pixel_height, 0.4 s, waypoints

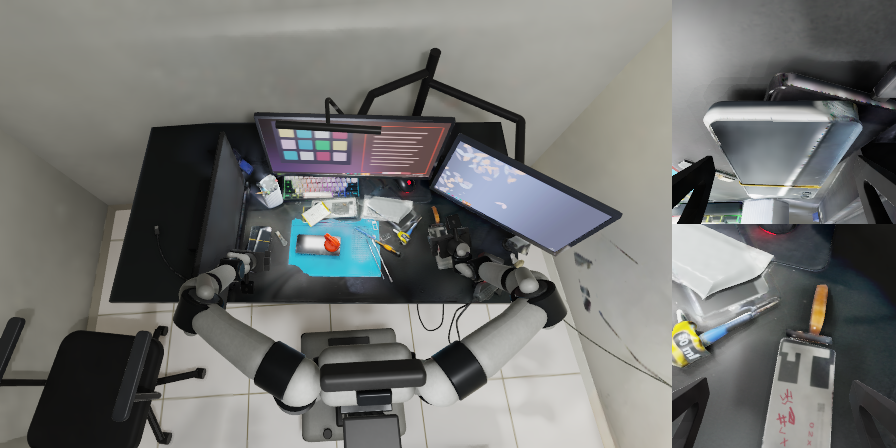R 357 1149 427, -20 71 68, 96 -1 29, 89. L -301 1215 369, 2 90 44, -100 0 5, 89. Camera 1248, -1 93 38, 100 1 0

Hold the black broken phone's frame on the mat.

R442235098500499501501 L255258040497499500501
